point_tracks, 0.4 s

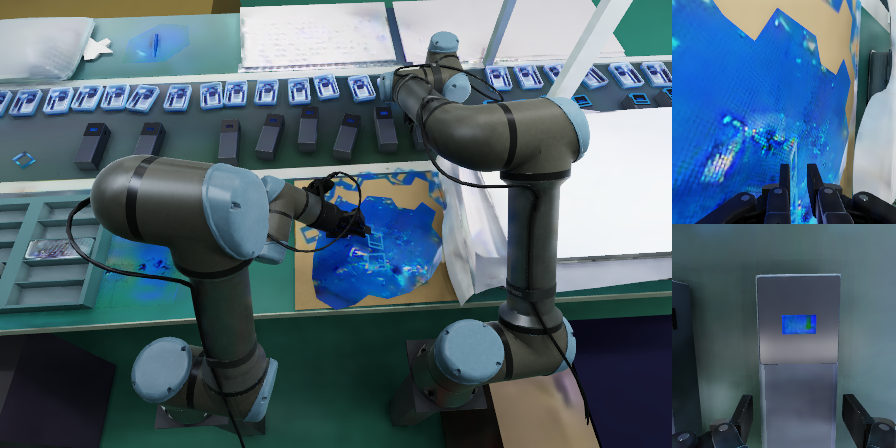R 280 -305 1331, 1 52 86, 100 -6 2, 74. L 76 20 1112, 77 29 57, 64 -43 -64, 17. Camera 1010, 0 -52 -86
0: (429.8, 100.4, 1.229)
1: (408.5, 129.9, 1.330)
2: (437.4, 128.4, 1.332)
10: (329.5, 218.1, 1.043)
11: (369.0, 228.6, 1.100)
12: (359.5, 234.4, 1.124)

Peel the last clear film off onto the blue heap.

0: (434.8, 79.2, 1.164)
1: (412.0, 112.0, 1.266)
2: (442.4, 110.4, 1.268)
10: (310.9, 203.4, 0.981)
11: (353.8, 215.3, 1.037)
12: (344.0, 221.7, 1.061)
